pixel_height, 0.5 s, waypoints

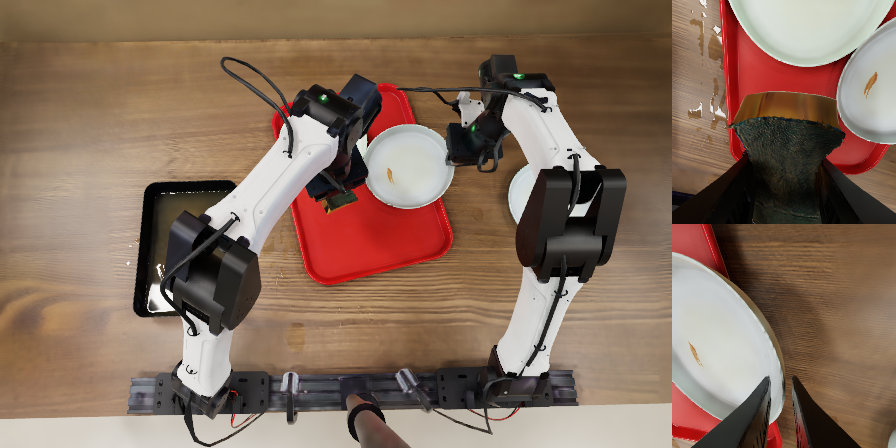R 235 843 400, -22 98 0, 97 22 5, 18. L -2 761 308, 3 100 1, 92 -3 40, 45. Camera 894, 0 95 30, 100 0 0

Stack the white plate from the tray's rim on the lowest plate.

R453163046499500500482 L335188133500500500496
